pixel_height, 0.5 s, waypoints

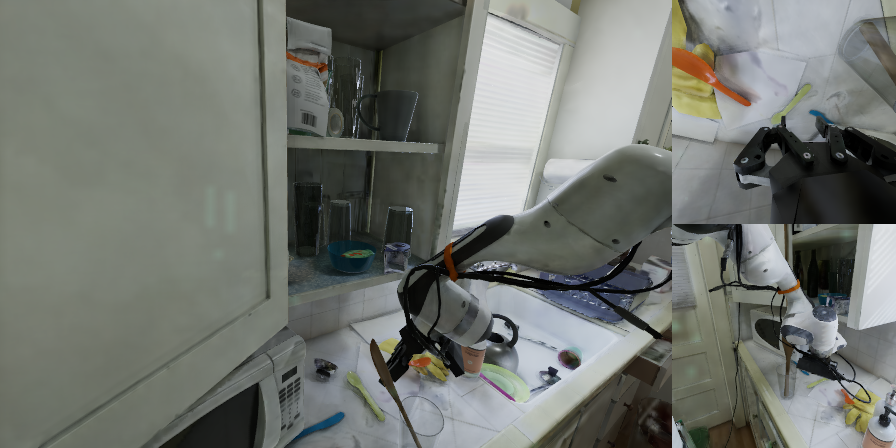R 153 547 571, -47 88 7, -38 -13 -92, 58. Camera 825, 1 27 96, 100 -5 0

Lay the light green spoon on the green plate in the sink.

R383374271499498499501
